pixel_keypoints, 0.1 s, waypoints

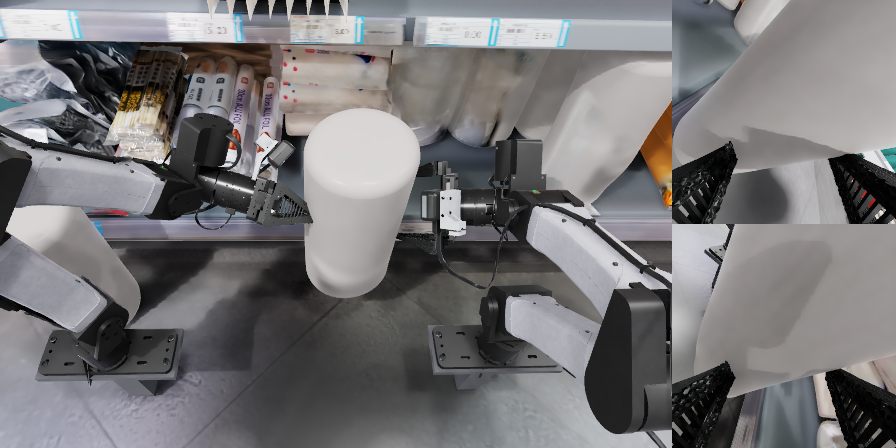R 103 -29 714, -94 -3 34, -2 -99 -14, 94. L -45 -16 697, 94 29 16, 15 6 -99, 94. Camera 721, 4 -58 -81

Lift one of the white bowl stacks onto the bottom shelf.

R656458443571510434574398421 L410413452490449436488437445
